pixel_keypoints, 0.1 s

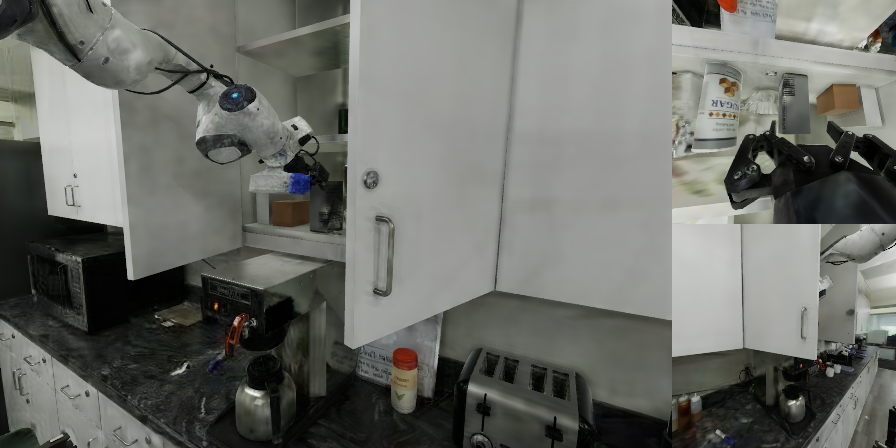R -72 -100 906, 33 39 86, -92 -7 38, 89. Camera 688, 1 -99 -14

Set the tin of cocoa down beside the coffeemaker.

R463427550498459547467458543
